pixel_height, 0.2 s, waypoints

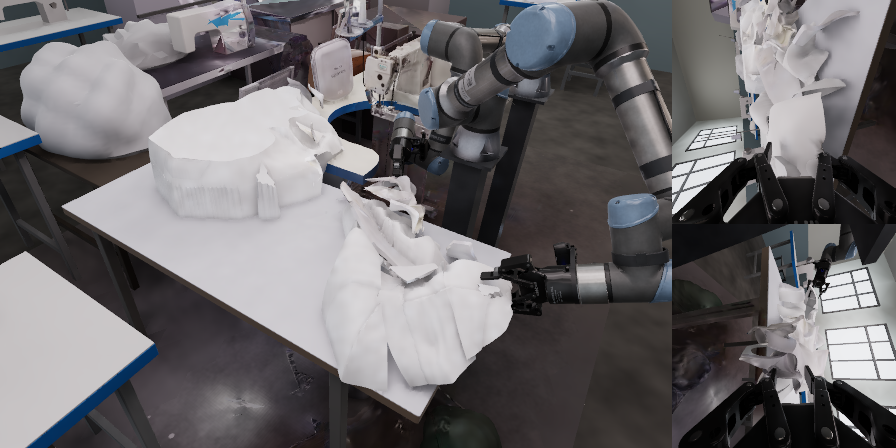R 202 779 1270, -19 22 -96, -15 -97 -20, 46. L 323 681 676, -86 40 33, 36 92 -17, 60. Camera 810, 0 61 80, 100 -1 0

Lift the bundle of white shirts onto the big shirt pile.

R397179030500500500462 L488287130500500500461
